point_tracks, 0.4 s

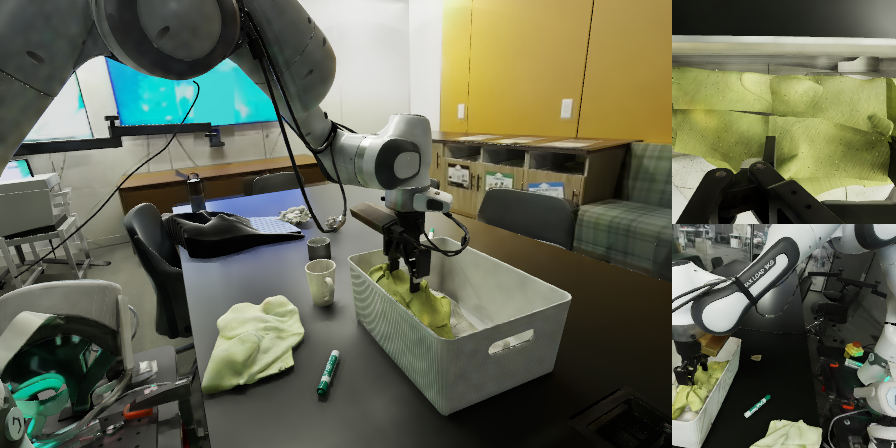R 147 127 798, 2 95 31, -38 -28 88, 74. Camera 517, -6 -95 -30
0: (406.1, 230.1, 0.761)
1: (416.3, 292.1, 0.757)
2: (392.5, 273.8, 0.840)

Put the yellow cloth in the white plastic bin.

0: (407.4, 233.0, 0.766)
1: (419.9, 294.3, 0.760)
2: (395.4, 276.7, 0.844)
